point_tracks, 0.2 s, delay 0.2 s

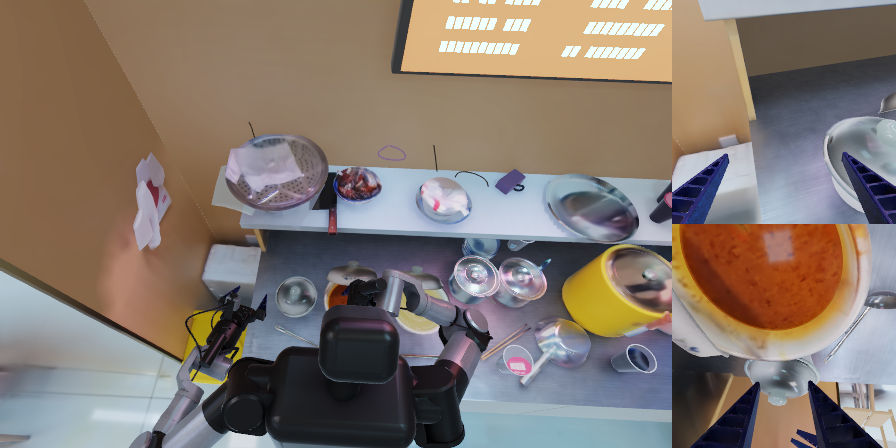R 23 270 1181, -39 30 87, -19 90 -39, 44. L -301 245 1218, 28 -63 73, 95 26 -14, 103. Camera 1336, 1 -54 -84
0: (358.0, 297.7, 1.077)
1: (344.2, 292.4, 1.194)
2: (340.9, 310.6, 1.169)
10: (235.6, 320.0, 1.131)
11: (268.0, 297.2, 1.210)
12: (236.4, 287.2, 1.227)

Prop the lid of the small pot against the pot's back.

0: (357.7, 298.6, 1.075)
1: (340.5, 293.2, 1.187)
2: (344.3, 311.5, 1.172)
